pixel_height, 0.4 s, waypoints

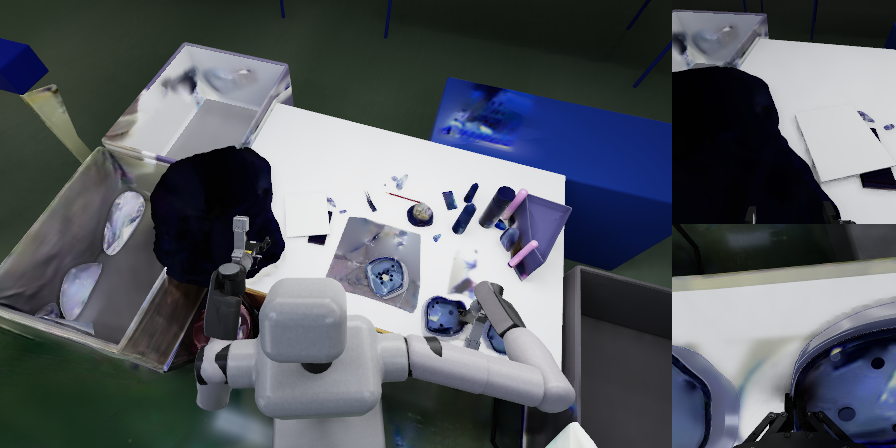R 466 1325 351, 0 100 0, -92 0 39, 3. L -284 1161 601, 7 60 80, 100 0 -9, 70. Camera 1335, 0 87 50, 100 0 0

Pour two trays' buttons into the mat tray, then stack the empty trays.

R465321019500502500497
